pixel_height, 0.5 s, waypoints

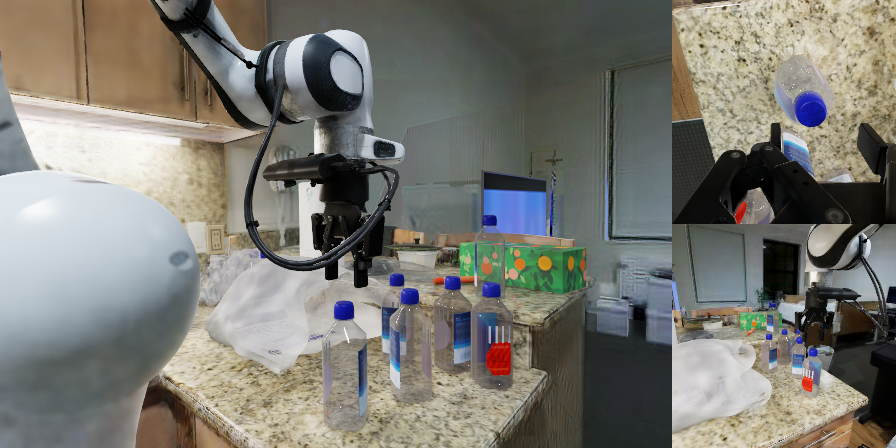R 12 108 548, 0 100 0, -62 0 78, 61. Camera 209, 0 5 100, 100 2 0

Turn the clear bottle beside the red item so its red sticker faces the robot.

R344313049500500500501
